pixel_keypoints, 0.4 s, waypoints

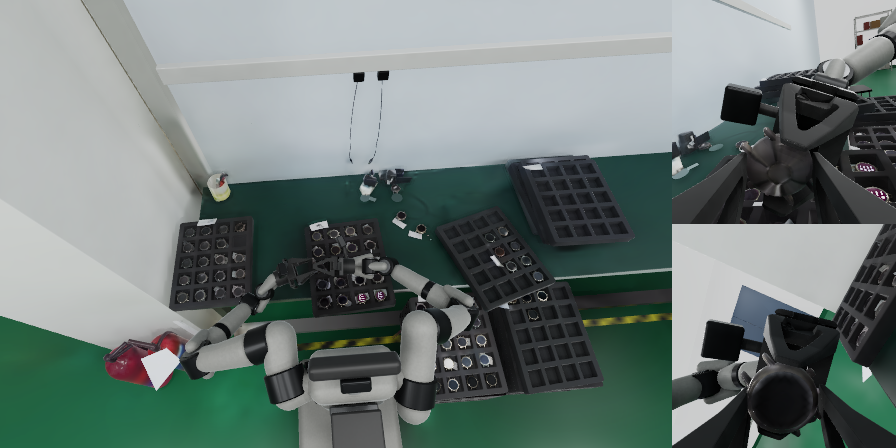R -71 147 1224, -99 -1 -13, -13 11 99, 42. L -81 144 1221, 94 -35 -1, 33 89 -31, 40. Camera 1316, -1 -49 -87

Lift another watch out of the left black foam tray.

R514563500480563506479563494 L444580500480578498473547502
